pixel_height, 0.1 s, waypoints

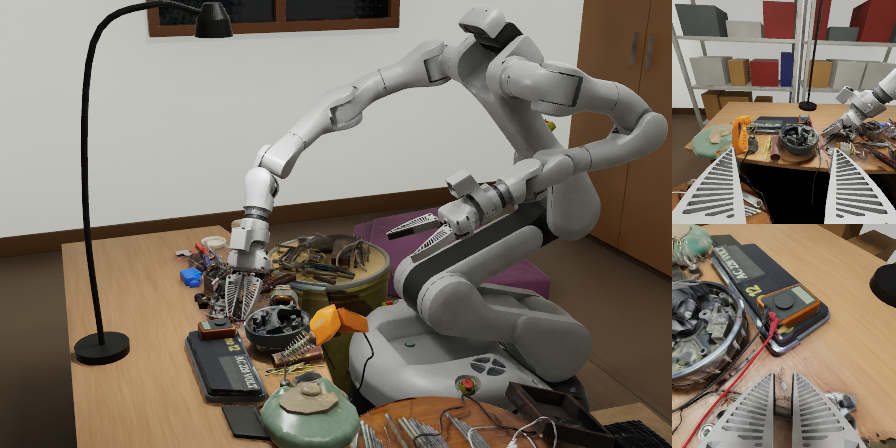R -235 841 1652, -15 83 -54, -97 0 26, 22. L 149 632 1587, -88 37 -30, -33 -2 94, 119. Camera 864, 0 34 94, 100 0 0

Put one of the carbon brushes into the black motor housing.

R238319020501499500501 L403246232500500500499
